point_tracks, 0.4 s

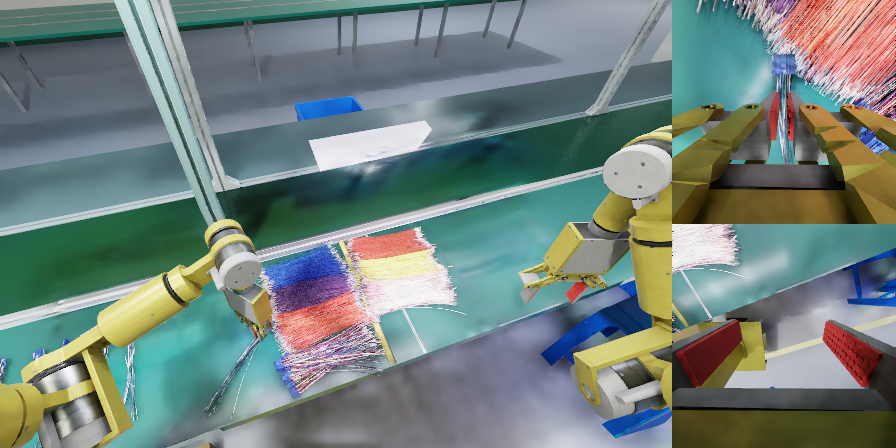R 432 153 655, 1 71 70, 100 0 -1, 83. L -188 269 789, 0 71 70, 85 37 -38, 8. Base. Camera 764, -1 -71 -71
0: (577.1, 261.7, 0.571)
1: (521.4, 298.5, 0.656)
2: (572.0, 298.6, 0.655)
10: (250.4, 307.3, 0.705)
11: (264.0, 336.1, 0.783)
12: (255.4, 330.4, 0.794)
base: (0.000, 0.000, 0.000)

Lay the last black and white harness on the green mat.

0: (577.2, 261.7, 0.571)
1: (521.4, 298.5, 0.656)
2: (572.1, 298.5, 0.655)
10: (244.7, 295.4, 0.674)
11: (258.8, 326.2, 0.753)
12: (251.4, 321.4, 0.762)
